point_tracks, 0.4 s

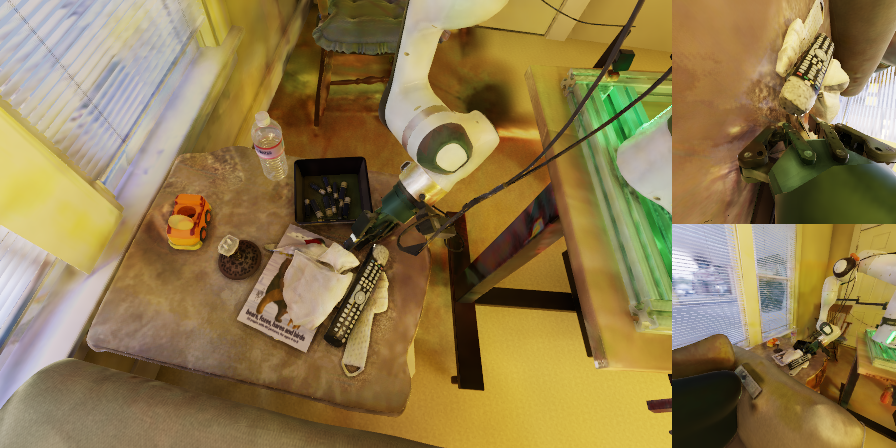R 41 44 752, -66 63 40, -57 -8 -82, 38. Camera 721, 0 -45 -89
0: (395.8, 208.4, 0.704)
1: (362.0, 244.9, 0.776)
2: (347.8, 244.0, 0.728)

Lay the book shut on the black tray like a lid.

0: (394.7, 209.1, 0.705)
1: (360.1, 245.1, 0.776)
2: (346.3, 244.3, 0.727)
